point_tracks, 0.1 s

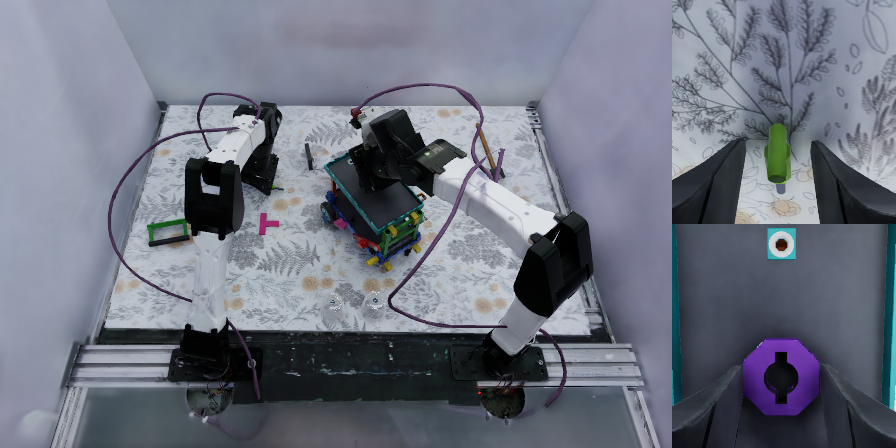R 74 -104 920, -37 -15 91, 84 -47 26, 42. L -189 -105 1127, -27 45 85, 13 -86 50, 36. Camera 937, -1 -50 -86
0: (397.4, 180.0, 0.810)
1: (358.1, 183.1, 0.912)
2: (381.1, 170.7, 0.928)
10: (272.5, 159.2, 1.025)
11: (268.2, 177.0, 1.141)
12: (263.8, 193.8, 1.113)

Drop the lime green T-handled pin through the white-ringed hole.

0: (397.5, 180.0, 0.810)
1: (366.0, 178.8, 0.917)
2: (373.4, 174.8, 0.922)
10: (272.7, 158.5, 1.021)
11: (268.4, 176.4, 1.137)
12: (263.9, 193.5, 1.108)
